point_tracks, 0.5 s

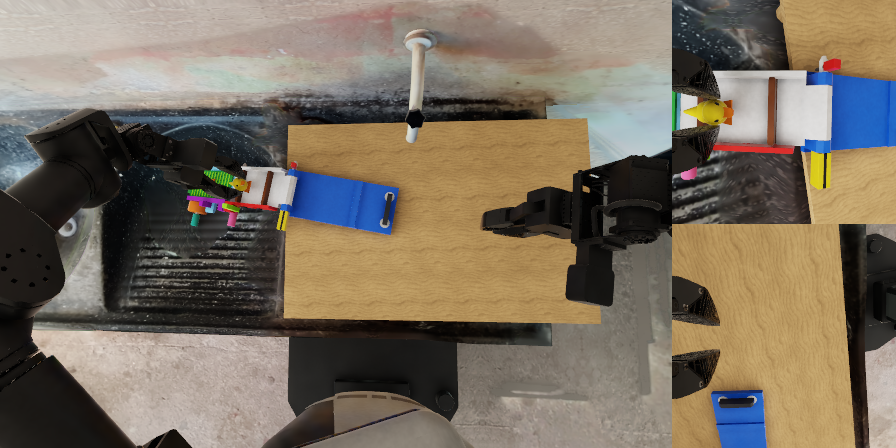R 272 7 713, -33 16 93, -93 -23 -29, 24. L -210 -86 886, 54 21 81, -20 97 -12, 26. Camera 890, -9 -12 -99
0: (546.9, 216.0, 0.601)
1: (501.6, 230.7, 0.719)
2: (481.1, 225.1, 0.707)
10: (193.9, 166.4, 0.789)
11: (237.0, 194.7, 0.883)
12: (241.8, 174.4, 0.889)

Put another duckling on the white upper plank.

0: (546.9, 216.1, 0.601)
1: (501.6, 230.6, 0.719)
2: (480.9, 225.0, 0.706)
10: (196.2, 166.6, 0.794)
11: (240.3, 188.8, 0.890)
12: (242.3, 180.0, 0.892)
